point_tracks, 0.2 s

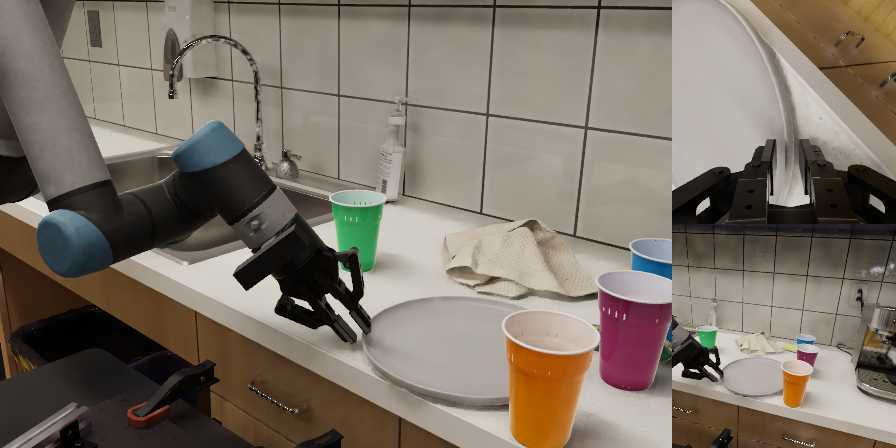R 21 126 888, 62 76 20, -78 57 25, 17. Camera 429, 0 -95 -31
0: (292.3, 252.3, 0.864)
1: (364.2, 316.3, 0.883)
2: (340.9, 332.0, 0.893)

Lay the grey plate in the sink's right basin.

0: (294.3, 254.1, 0.865)
1: (366.1, 318.0, 0.884)
2: (342.6, 333.7, 0.893)
